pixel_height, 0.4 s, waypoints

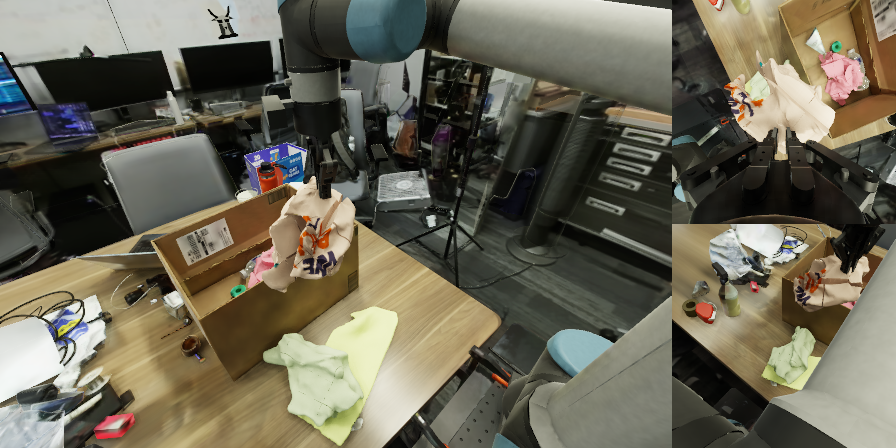R -37 265 473, 0 100 -1, -28 1 96, 10. Camera 765, -3 59 81, 100 5 0

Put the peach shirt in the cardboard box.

R277169500508511503490
